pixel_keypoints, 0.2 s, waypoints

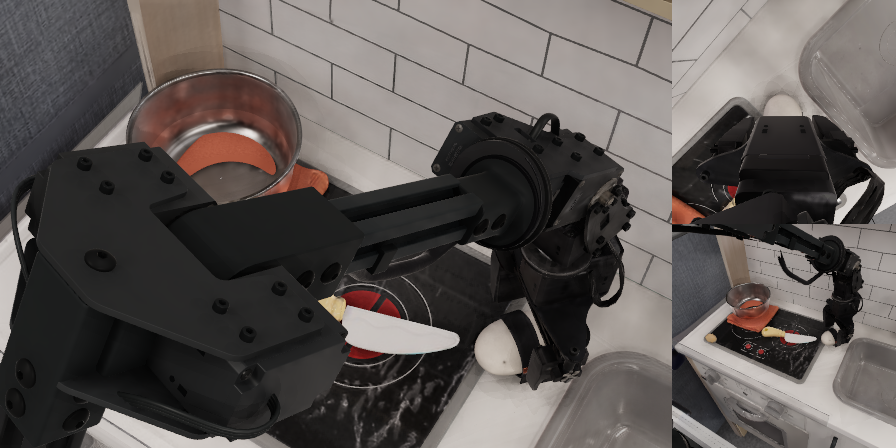R 120 63 664, 1 55 83, 25 81 -54, 56. Camera 616, 0 -57 -82

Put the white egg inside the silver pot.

R711511528660595523702748524
